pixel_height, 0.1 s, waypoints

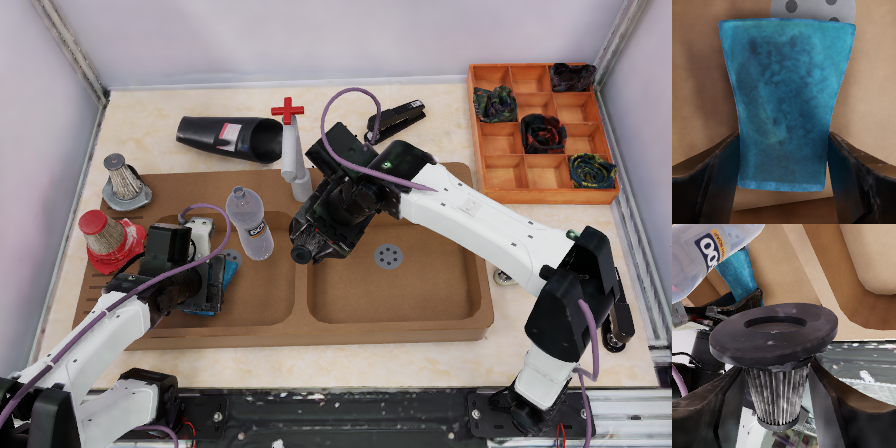R -77 754 400, -42 88 22, 74 47 -48, 46. L -291 929 383, 9 85 51, 99 -1 -15, 60. Camera 964, -4 87 49, 100 5 0

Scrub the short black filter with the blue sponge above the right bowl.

R310245197494500500455 L204293030502498500459
